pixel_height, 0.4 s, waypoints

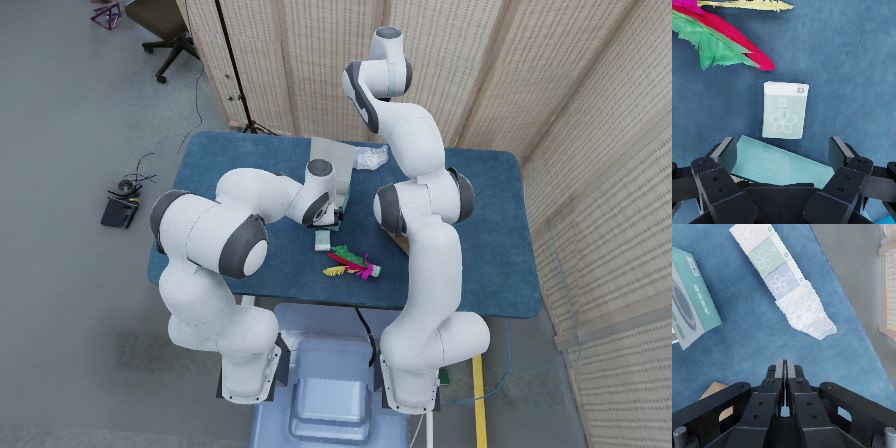R 139 963 901, 0 100 0, 59 0 81, 1. L -43 1142 594, -1 100 -1, -100 -1 -10, 76. Camera 1255, 0 89 46, 100 0 0

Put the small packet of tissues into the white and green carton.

R376121291500500500499 L322231094501508498501
